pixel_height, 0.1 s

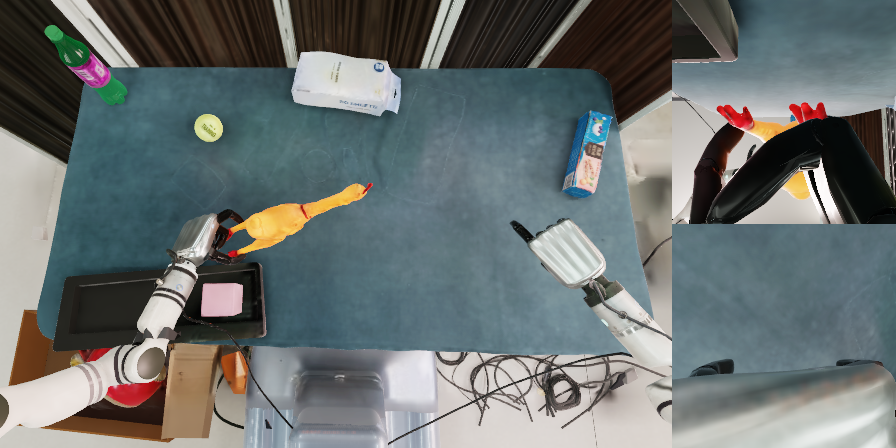R 362 733 145, -21 95 23, -64 -31 71, 94, tips -22 71 138, -29 153 142, -31 76 88, -43 82 70, -59 83 59. L -222 803 170, 85 52 10, -10 -2 99, 64, tips 28 84 127, 48 138 141, 41 79 87, 54 82 72, 65 80 56. Camera 899, -2 97 25, 100 2 0

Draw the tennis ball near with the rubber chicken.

R531243167500500500505t500501500i500499500 L224239101501487499455t500500500i500500500
